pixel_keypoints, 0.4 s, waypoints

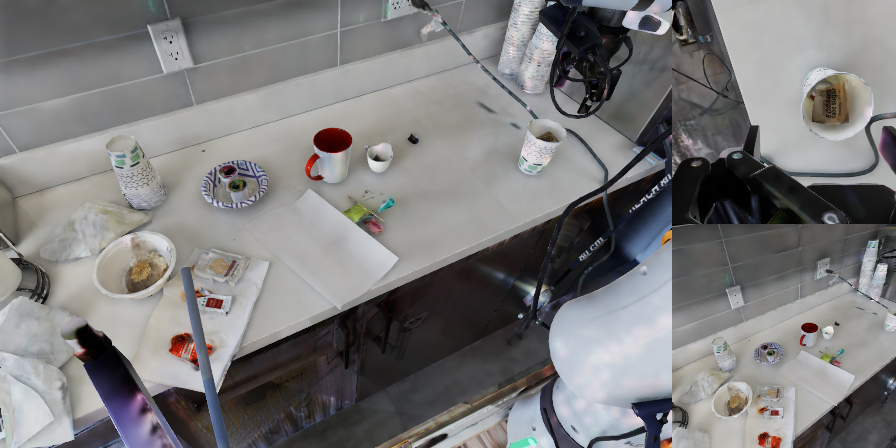R 474 -251 873, 1 63 77, -20 -76 62, 88. Camera 747, 0 -63 -78

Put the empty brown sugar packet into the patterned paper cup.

done
